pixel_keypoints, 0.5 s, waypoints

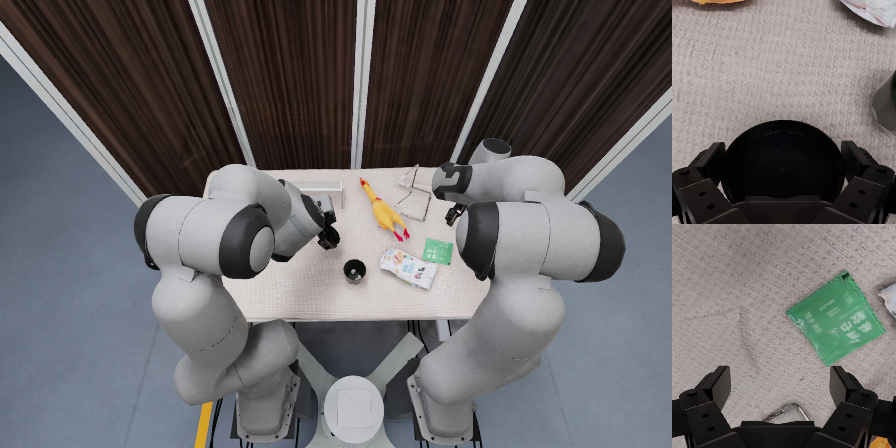R 407 -25 1137, 1 53 85, -78 53 -32, 72. L -18 36 1157, 43 39 81, 22 83 -51, 81. Camera 1099, -1 -52 -85

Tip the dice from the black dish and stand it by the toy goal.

R612475528611493525593515527 L460497563489518552485497533
